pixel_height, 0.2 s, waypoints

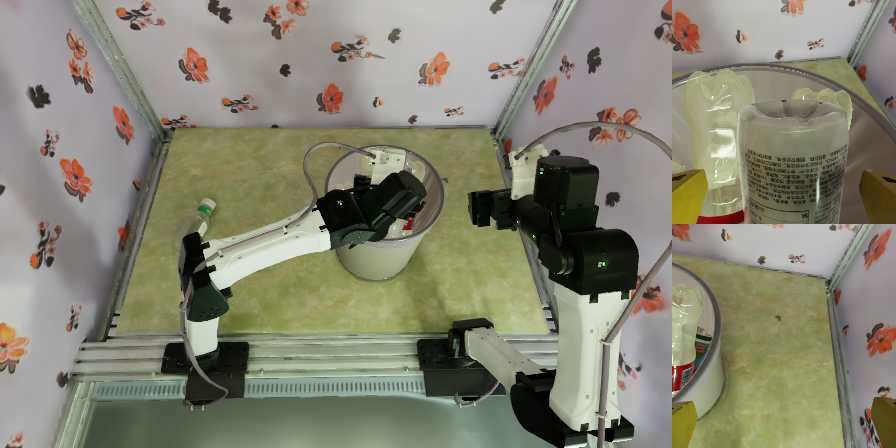R 308 537 381, 8 60 80, 98 -19 5, 93. L 116 623 467, 29 47 83, 96 -12 -27, 80. Camera 942, 0 86 51, 100 0 0

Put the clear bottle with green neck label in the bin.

R509194405500500500501 L382153367505508500501
